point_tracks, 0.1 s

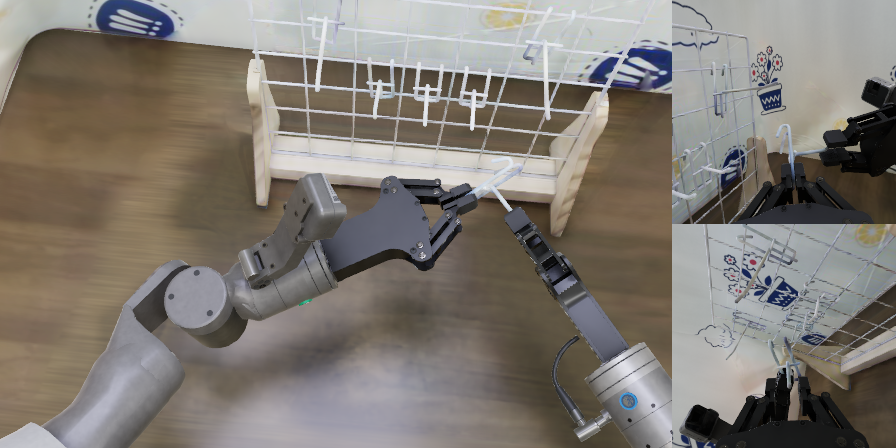R 162 0 735, -50 -79 35, 33 20 92, 21. L 118 -24 755, 92 -40 -2, 35 84 -42, 4. Camera 905, 0 -43 -90
0: (604.0, 339.2, 0.692)
1: (517.5, 219.4, 0.716)
2: (523.4, 229.0, 0.754)
10: (345.1, 249.8, 0.757)
11: (472.6, 207.9, 0.750)
12: (461.6, 186.5, 0.760)

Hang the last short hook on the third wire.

0: (600.1, 331.7, 0.695)
1: (515.7, 215.3, 0.728)
2: (518.7, 220.0, 0.746)
10: (345.1, 249.9, 0.757)
11: (471.7, 206.3, 0.751)
12: (462.4, 188.1, 0.759)
